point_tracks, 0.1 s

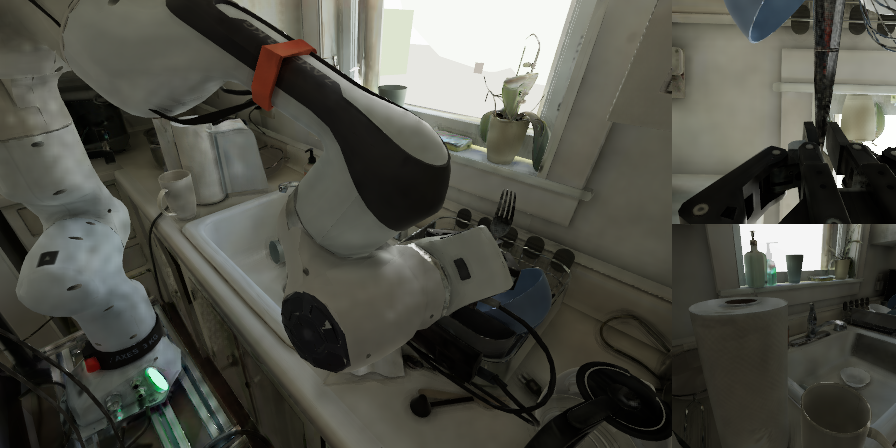R 227 32 483, 72 -15 67, -67 -39 63, 10. Camera 577, -1 -84 -54
0: (450.3, 265.0, 0.402)
1: (500.0, 250.2, 0.474)
2: (480.3, 241.4, 0.493)

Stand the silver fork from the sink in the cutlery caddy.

0: (441.0, 289.4, 0.426)
1: (486.5, 270.6, 0.501)
2: (474.1, 264.4, 0.514)
